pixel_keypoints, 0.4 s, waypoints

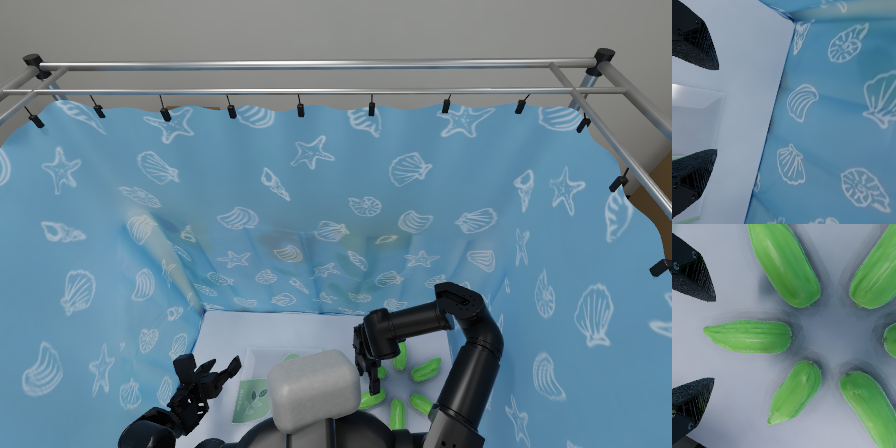R 103 547 1111, 1 89 45, 37 42 -83, 76. L -363 447 1090, 13 -19 97, 97 -20 -17, 79. Camera 1313, -3 -64 -77

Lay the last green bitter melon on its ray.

R522694479515712485529751477 L374735500406697499377703501
